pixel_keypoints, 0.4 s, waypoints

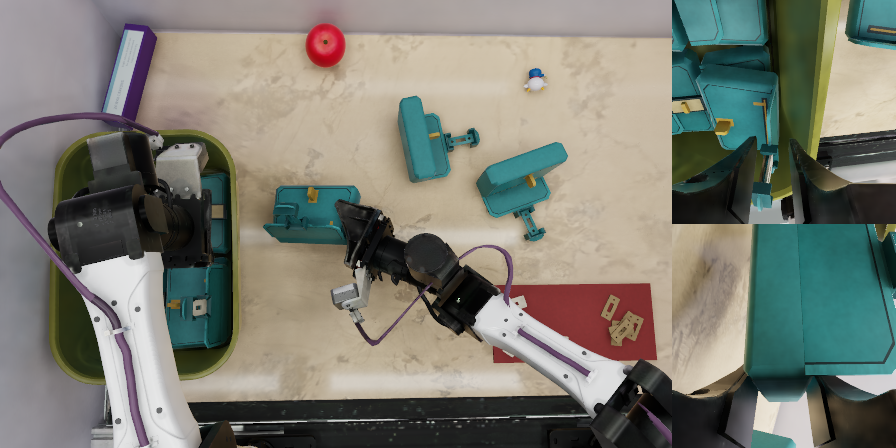R 12 -17 773, -85 -34 39, -25 -39 -89, 38. L -195 43 662, 8 3 100, 100 -3 -8, 22. Camera 870, 4 -12 -99

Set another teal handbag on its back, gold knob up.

R560536538497505506494502548 L327550500377544500353545500
